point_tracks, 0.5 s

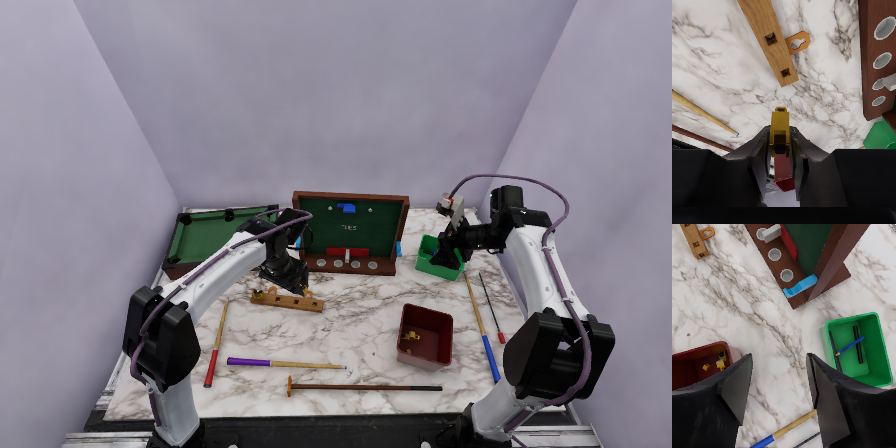R 259 71 782, -67 12 73, 53 -61 58, 57. L -93 167 803, 7 54 84, 47 -76 45, 16. Camera 840, 1 -68 -73
0: (485.9, 249.0, 0.694)
1: (432.2, 262.0, 0.759)
2: (442.5, 241.8, 0.804)
10: (291.5, 268.4, 0.703)
11: (304.0, 281.9, 0.811)
12: (297.0, 293.6, 0.795)

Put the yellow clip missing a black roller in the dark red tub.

0: (485.9, 249.0, 0.694)
1: (432.2, 262.2, 0.759)
2: (442.6, 241.7, 0.805)
10: (317.2, 272.6, 0.656)
11: (329.7, 280.9, 0.767)
12: (325.0, 287.5, 0.763)
